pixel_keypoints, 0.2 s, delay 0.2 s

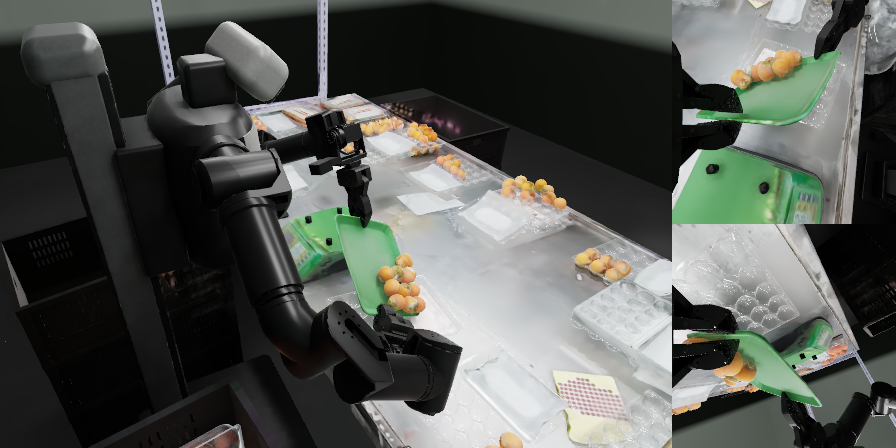R 106 215 1183, -16 -22 96, 33 -93 -16, 5. L 74 -1 1338, 19 94 28, -66 -9 75, 7. Camera 919, 0 -84 -54

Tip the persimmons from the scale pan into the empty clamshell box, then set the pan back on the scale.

R552668508540635506542625505 L520434489524495494529496499
